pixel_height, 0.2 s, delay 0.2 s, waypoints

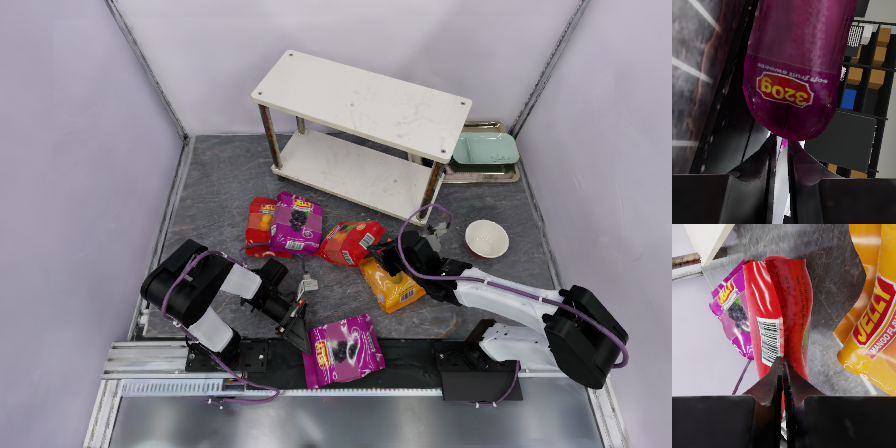R 73 850 415, -36 59 73, 33 81 -49, 2. L -96 931 188, 82 33 -48, 26 -94 -20, 6. Camera 973, -2 87 50, 100 3 0

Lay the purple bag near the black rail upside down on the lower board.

R377239170502500501498 L312349085500497505494
